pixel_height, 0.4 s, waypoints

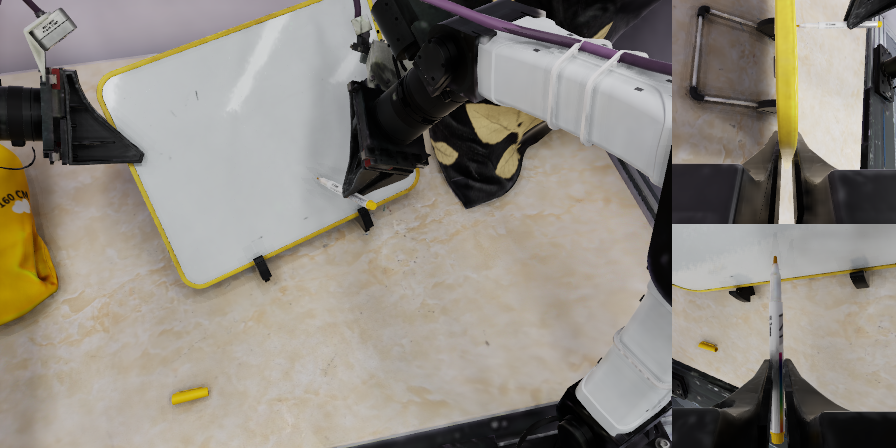R 22 566 448, -50 85 19, 86 46 23, 9. L -232 540 477, 93 28 23, 36 -60 -71, 6. Camera 717, 0 82 57, 100 0 0

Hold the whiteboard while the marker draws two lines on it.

R359185154502499499491 L131149176500500500494
